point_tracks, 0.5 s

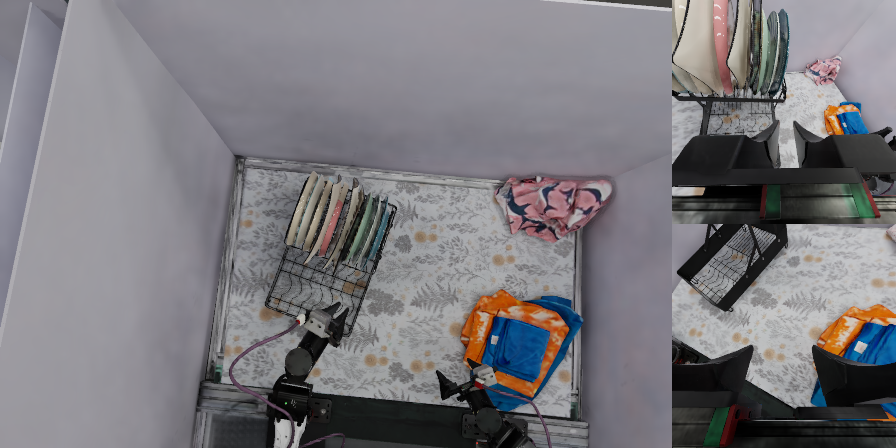R 332 399 1308, -36 -74 56, 93 -28 22, 92. L 13 208 1164, 53 -78 34, 83 40 -38, 22. Camera 1533, 0 -15 -99
0: (477.6, 408.4, 1.240)
1: (437.0, 374.0, 1.295)
2: (472.3, 359.9, 1.320)
10: (315.0, 350.0, 1.124)
11: (348.4, 311.9, 1.156)
12: (334.1, 304.0, 1.172)

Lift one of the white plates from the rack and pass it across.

10: (283.0, 322.4, 1.061)
11: (315.6, 279.8, 1.093)
12: (300.4, 272.4, 1.101)
